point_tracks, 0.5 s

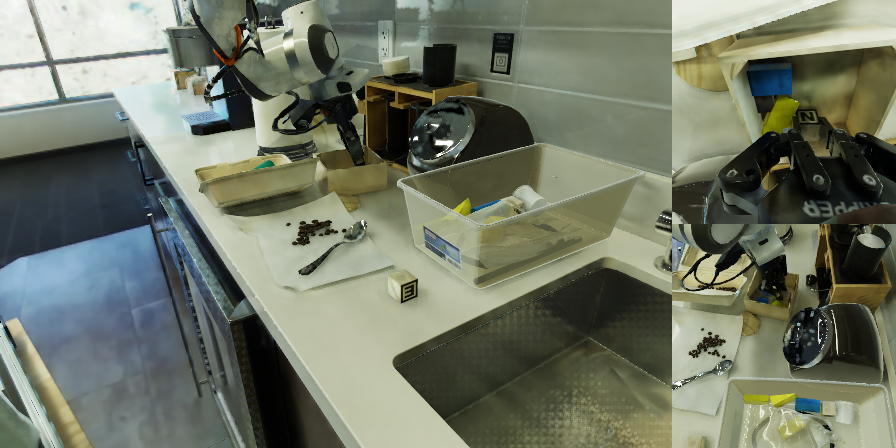R 54 -132 998, 36 81 47, -17 -44 88, 29. Camera 377, -6 -89 -45
0: (341.3, 115.2, 0.942)
1: (362.5, 168.4, 0.976)
2: (357.8, 161.4, 1.019)

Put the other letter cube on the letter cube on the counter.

0: (333.5, 82.7, 0.881)
1: (355.1, 138.5, 0.930)
2: (352.9, 135.9, 0.948)
